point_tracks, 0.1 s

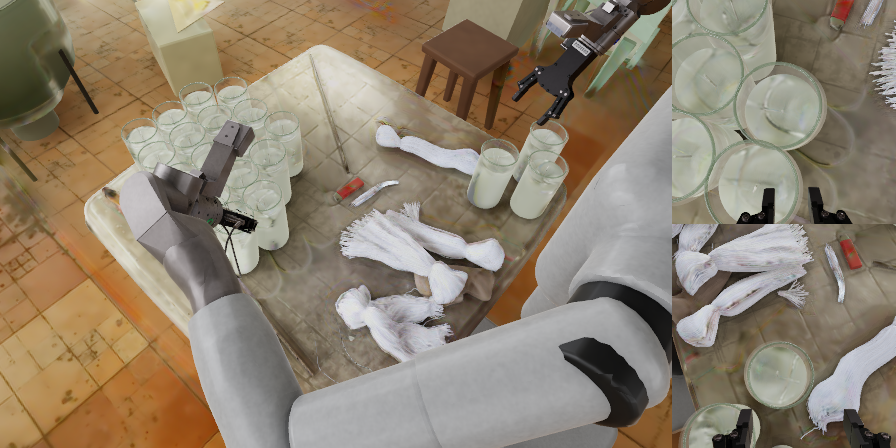R 384 -230 908, -53 67 52, -43 -74 51, 69. L -169 -5 840, 21 11 97, 91 33 -23, 25. Camera 857, 0 -57 -82
0: (579.8, 55.2, 0.845)
1: (545.6, 121.6, 0.885)
2: (516.4, 93.9, 0.930)
10: (212.9, 213.0, 0.724)
11: (254.4, 225.6, 0.835)
12: (232.9, 217.3, 0.845)

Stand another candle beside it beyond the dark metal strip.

0: (579.9, 55.2, 0.845)
1: (545.8, 121.7, 0.885)
2: (516.3, 93.8, 0.931)
10: (219.7, 215.9, 0.748)
11: (259.2, 228.6, 0.859)
12: (238.0, 220.3, 0.870)
